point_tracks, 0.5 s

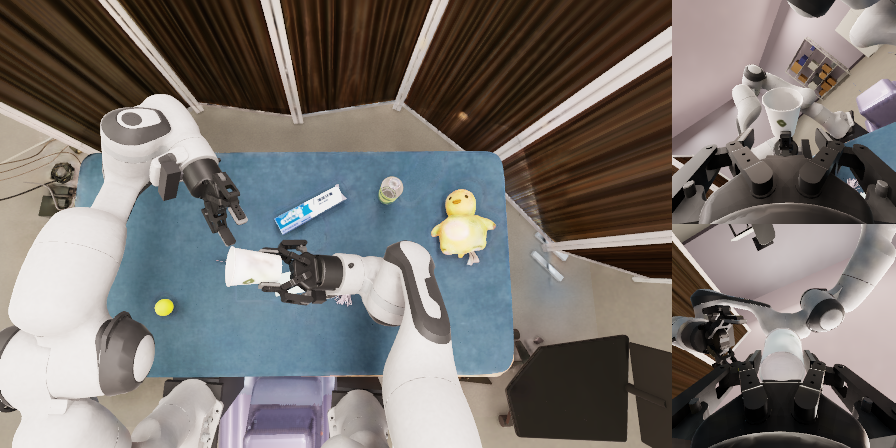R -136 88 638, -87 -12 -48, 13 87 -47, 58. L -197 15 643, 54 82 -18, -47 48 74, 85. Camera 1048, 1 -13 -99
0: (320.8, 272.4, 0.696)
1: (265.4, 250.9, 0.657)
2: (266.7, 288.5, 0.620)
10: (206.9, 183.2, 0.665)
11: (229.6, 243.4, 0.682)
12: (242.5, 218.7, 0.604)

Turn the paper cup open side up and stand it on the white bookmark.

0: (320.8, 272.4, 0.696)
1: (265.3, 250.9, 0.657)
2: (266.8, 288.4, 0.620)
10: (223.4, 214.3, 0.645)
11: (246.9, 275.2, 0.664)
12: (262.9, 254.1, 0.586)
